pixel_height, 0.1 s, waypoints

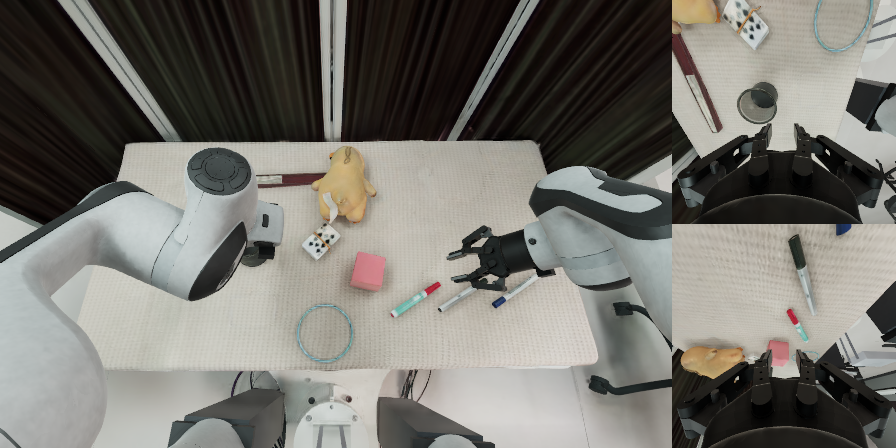R 271 720 179, -66 75 -6, 9 0 -100, 38. L -199 666 194, -23 97 -1, 0 -1 -100, 36. Camera 848, 1 93 36, 100 -2 0

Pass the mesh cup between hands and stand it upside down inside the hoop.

R457269129500505498501 L236250167501499502501
